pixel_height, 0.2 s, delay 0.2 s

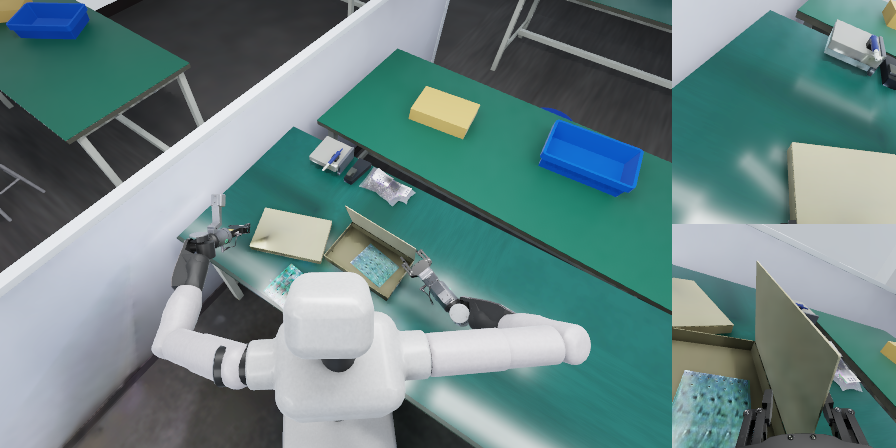R 260 1111 558, -50 12 86, 77 -38 50, 46. L -344 1190 729, 35 65 68, 94 -28 -22, 0. Camera 1256, 0 85 53, 100 0 0

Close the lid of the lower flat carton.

R405263136504501493499 L248226066500500500500
